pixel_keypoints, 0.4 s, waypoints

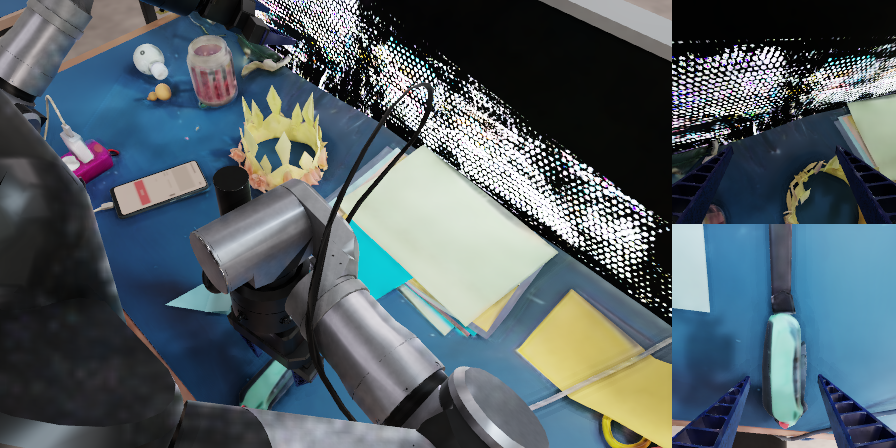R -77 193 718, 0 61 80, 81 47 -36, 69. L -96 -329 864, 74 4 67, 46 70 -55, 103. Camera 720, 0 -60 -80

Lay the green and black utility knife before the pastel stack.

R437661527422692522469743526
